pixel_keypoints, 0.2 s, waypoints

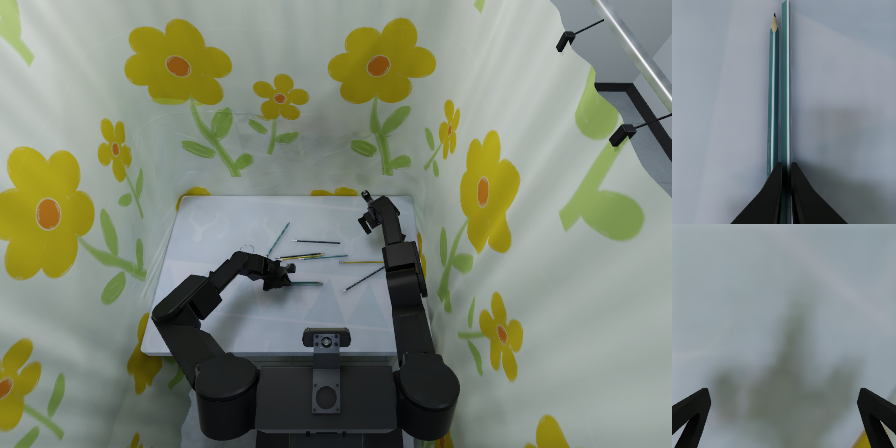R 164 -7 1427, 7 31 95, 85 -51 10, 99. L -175 216 1345, 56 44 70, 0 84 -54, 6. Camera 1269, 1 -54 -84

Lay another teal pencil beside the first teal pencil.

R543482500530508501554487500 L430571500452591502452585498
